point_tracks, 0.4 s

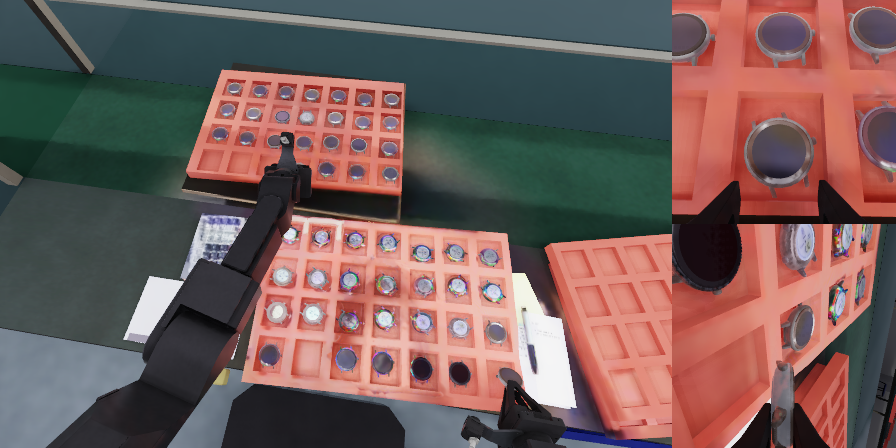R 312 292 594, 13 -48 87, 11 -86 -50, 10. L -99 -121 816, 7 -34 94, 100 7 -5, 39. Camera 795, 0 -43 -90
0: (539.3, 463.9, 0.490)
1: (509.4, 394.4, 0.602)
2: (515.8, 383.8, 0.587)
10: (284.6, 185.5, 0.704)
11: (307.3, 174.9, 0.815)
12: (283.4, 173.5, 0.818)

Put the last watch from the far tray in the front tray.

0: (541.2, 460.6, 0.496)
1: (512.7, 391.2, 0.606)
2: (517.5, 383.0, 0.594)
10: (285.4, 185.4, 0.704)
11: (307.3, 174.8, 0.816)
12: (283.5, 172.8, 0.818)
